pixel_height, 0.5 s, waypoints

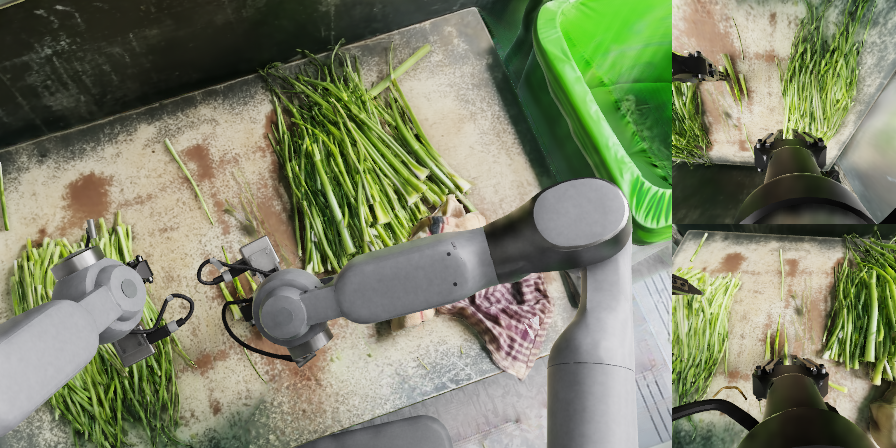R -120 1151 268, -22 94 25, 86 7 50, 16. L -316 1061 283, -18 92 35, -88 0 -47, 19. Camera 1163, 0 95 32, 100 0 0

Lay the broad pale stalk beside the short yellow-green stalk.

R275290076500500500501 L126275102500500500499
